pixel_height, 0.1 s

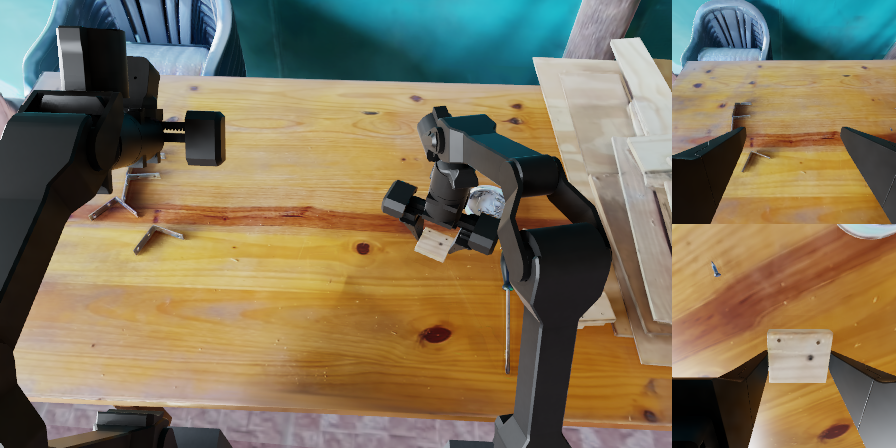R 167 707 489, 0 100 0, 88 0 -47, 49. L -221 453 483, 3 64 76, 100 1 -5, 86. Camera 739, 0 80 60, 100 0 0

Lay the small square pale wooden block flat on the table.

R388242028500502501494 L165133286500500500501
